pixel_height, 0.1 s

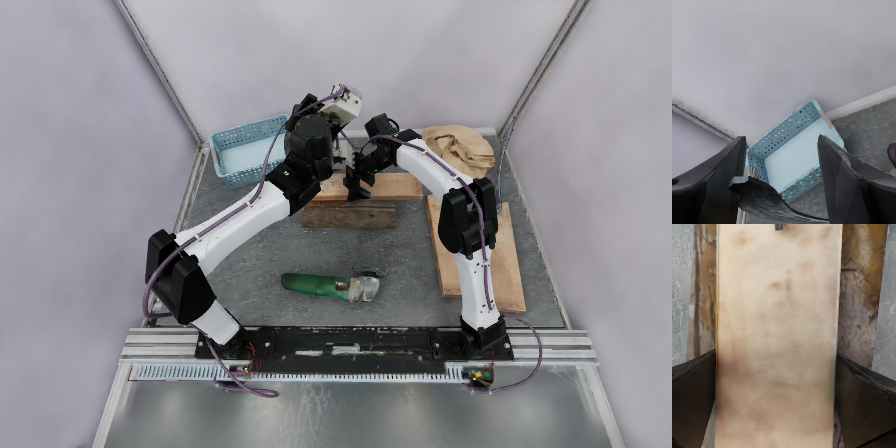R 18 738 548, -72 69 5, 2 -5 100, 81. L -77 476 561, -4 -2 100, 79 61 4, 53. Camera 855, -3 87 49, 100 3 0

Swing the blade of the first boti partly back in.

R352191107494500495459 L322119364496504518498
